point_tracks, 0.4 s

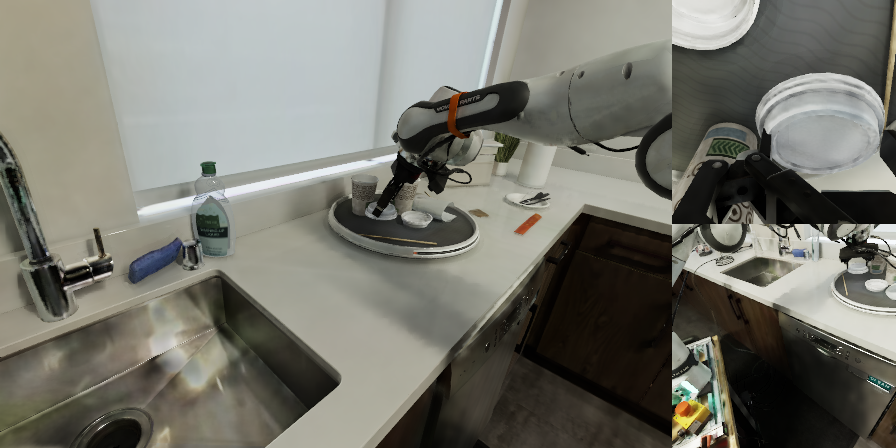R 123 -42 907, -40 71 58, -40 43 -81, 78. Camera 420, 5 -91 -42
0: (402.8, 174.1, 0.838)
1: (385.3, 202.2, 0.947)
2: (374.9, 215.8, 0.868)

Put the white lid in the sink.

0: (406.1, 170.4, 0.827)
1: (385.9, 202.0, 0.919)
2: (379.9, 209.8, 0.873)
